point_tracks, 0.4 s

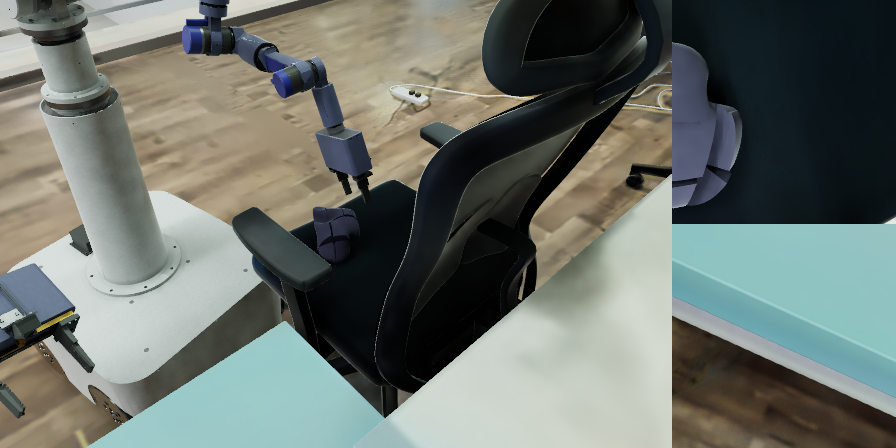R -333 186 618, 73 66 -17, -48 31 -82, 82. L 47 -70 1187, 31 86 40, 44 25 -86, 82. Camera 1353, 0 -77 -64
0: (-10.6, 311.7, 0.639)
1: (89.5, 359.9, 0.660)
2: (9.0, 408.7, 0.576)
10: (340.8, 143.9, 1.139)
11: (368.2, 197.6, 1.143)
12: (346.5, 188.8, 1.231)

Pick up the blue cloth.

0: (-9.7, 311.7, 0.641)
1: (90.2, 359.7, 0.662)
2: (10.0, 408.4, 0.578)
10: (333.6, 158.4, 1.117)
11: (360.0, 210.8, 1.156)
12: (326.5, 198.4, 1.219)
